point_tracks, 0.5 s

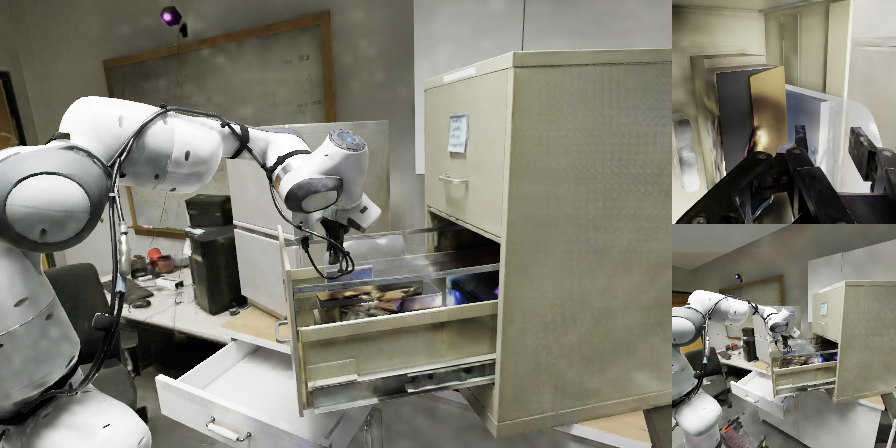R -9 74 957, -9 65 75, -15 -75 64, 34. Camera 662, -6 -97 -24
0: (336.5, 221.8, 0.866)
1: (333.9, 263.2, 0.939)
2: (330.6, 245.5, 0.974)

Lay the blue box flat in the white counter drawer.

0: (343.4, 222.1, 0.862)
1: (341.8, 263.7, 0.935)
2: (337.6, 246.0, 0.969)
